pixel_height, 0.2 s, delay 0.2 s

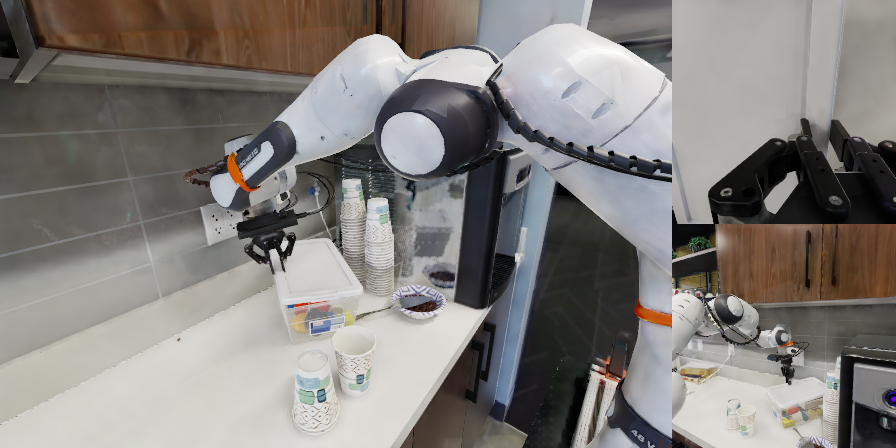R -170 372 737, 14 99 8, -95 16 -26, 22. Camera 527, -1 33 95, 100 4 0

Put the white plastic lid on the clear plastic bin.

R276273138499500498478
